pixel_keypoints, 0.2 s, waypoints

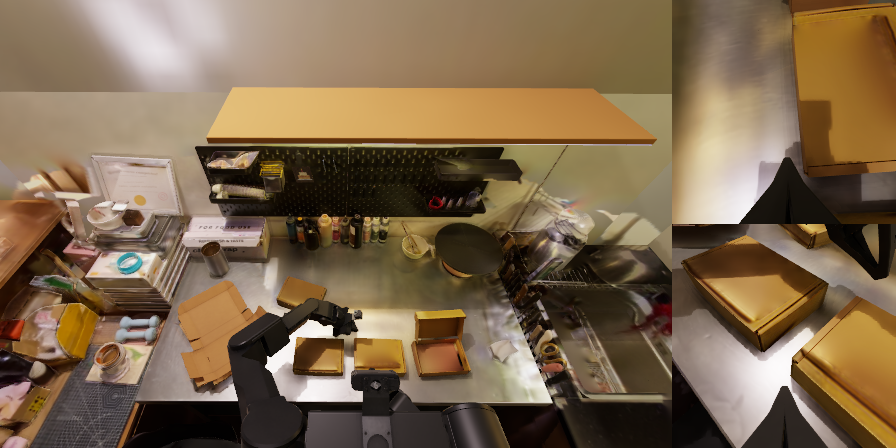R 96 544 1082, -58 -8 81, 73 -49 47, 0. L 76 412 1204, 68 54 49, -9 73 -68, 0. Camera 1235, 0 -68 -73

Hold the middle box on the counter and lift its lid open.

R550761504524737504528731504 L498640502519662501519654501
